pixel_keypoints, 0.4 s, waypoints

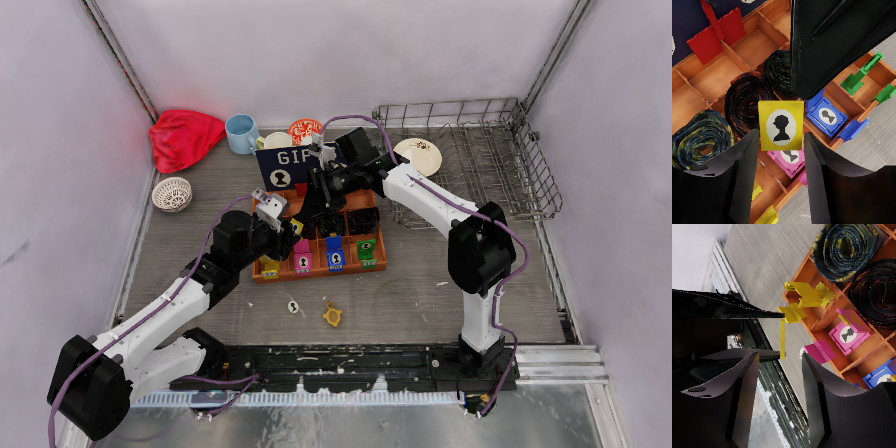R -67 -24 910, -83 30 47, 46 -9 88, 33. L -107 18 918, 59 -43 68, 79 50 -36, 33. Camera 978, -2 -50 -87

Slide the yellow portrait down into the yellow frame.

R504465517457492519467490511 L418549500458515507452508494
